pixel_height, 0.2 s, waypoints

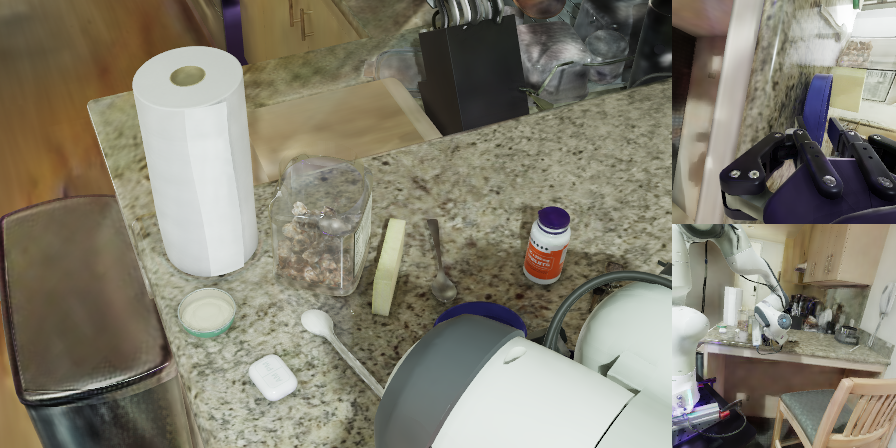R 213 869 646, -55 50 67, -33 -86 38, 30. Camera 907, 0 70 71, 100 0 0

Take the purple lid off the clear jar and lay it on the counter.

R528367057494497492501
